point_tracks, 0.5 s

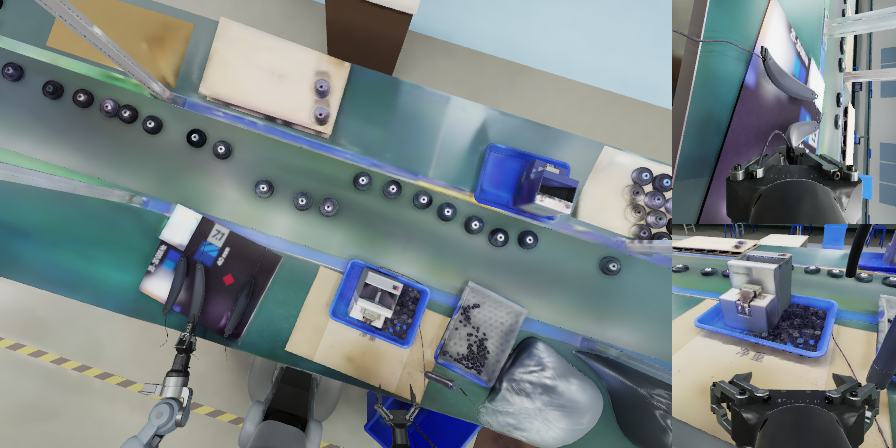R 207 557 959, 2 -79 62, 100 4 1, 103. L -516 339 994, 2 -85 52, 4 -52 -85, 10. Camera 1082, 0 -5 -100
0: (399.0, 425.3, 0.885)
1: (377.4, 382.4, 0.959)
2: (412.4, 383.4, 0.960)
10: (183.8, 353.6, 0.932)
11: (192.2, 316.3, 0.981)
12: (195.6, 318.2, 1.007)

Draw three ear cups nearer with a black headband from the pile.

10: (188.8, 349.8, 0.969)
11: (195.5, 313.6, 1.011)
12: (200.7, 316.5, 1.051)
